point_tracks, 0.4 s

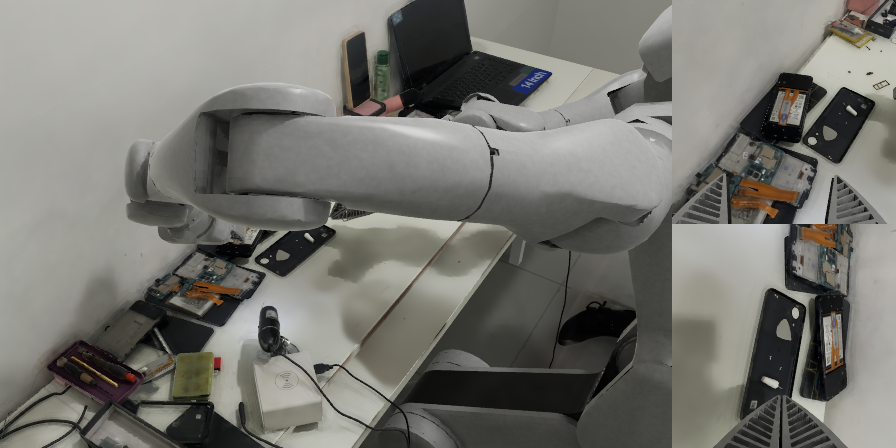R 2 -22 1353, -67 42 62, -66 -72 -23, 0. L -197 18 1164, 3 19 98, 100 2 -3, 79. Camera 926, -1 -78 -63
0: (382.1, 183.7, 1.279)
1: (340.5, 216.3, 1.356)
2: (333.5, 208.6, 1.351)
10: (198.5, 221.0, 1.047)
11: (244.8, 236.0, 1.163)
12: (183.9, 234.7, 1.166)

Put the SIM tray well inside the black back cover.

0: (390.0, 173.6, 1.295)
1: (350.0, 203.9, 1.377)
2: (343.2, 196.3, 1.373)
10: (198.4, 221.1, 1.046)
11: (245.1, 236.2, 1.163)
12: (183.5, 234.8, 1.166)
